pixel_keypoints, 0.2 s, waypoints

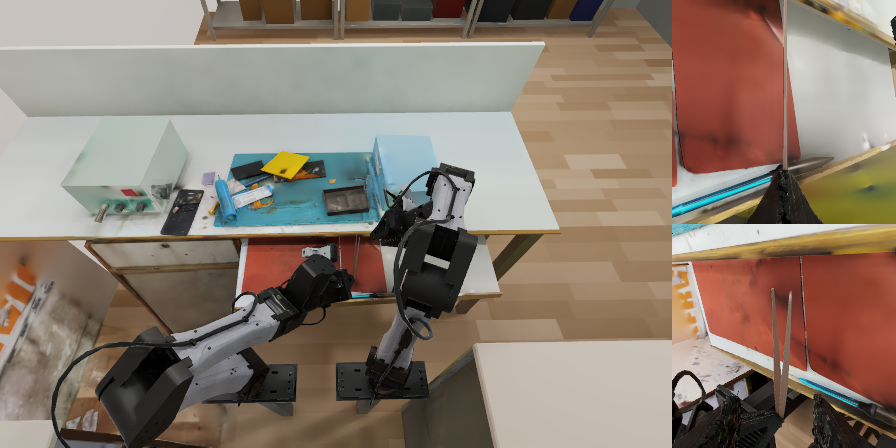R 105 35 852, -69 37 62, 72 44 53, 38. L 35 135 847, 60 -11 79, 75 -27 -61, 1. Camera 877, 0 -53 -85

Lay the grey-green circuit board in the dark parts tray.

R612500481560519489581538494 L506603502527583524521583515
